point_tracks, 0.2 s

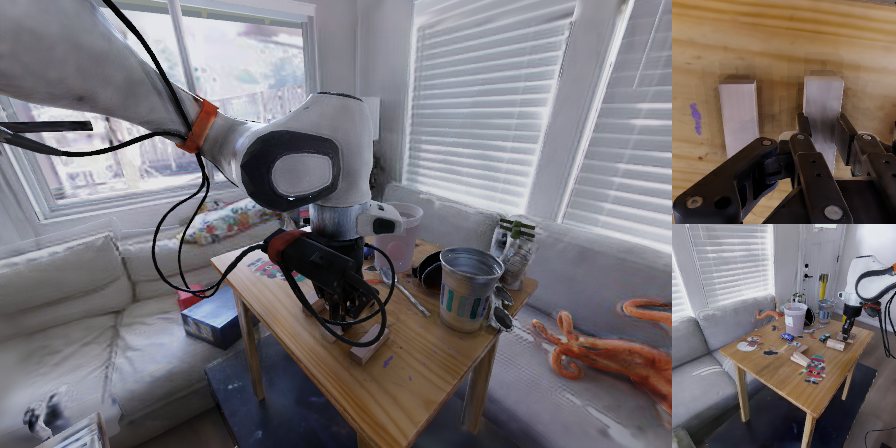R 8 164 470, 2 93 38, -73 -25 63, 24. Camera 356, -2 -92 -38
0: (339.9, 258.2, 0.424)
1: (350.5, 326.1, 0.456)
2: (331.4, 314.0, 0.483)

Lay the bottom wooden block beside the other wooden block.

0: (342.1, 262.1, 0.423)
1: (348.0, 326.0, 0.463)
2: (339.1, 320.6, 0.476)
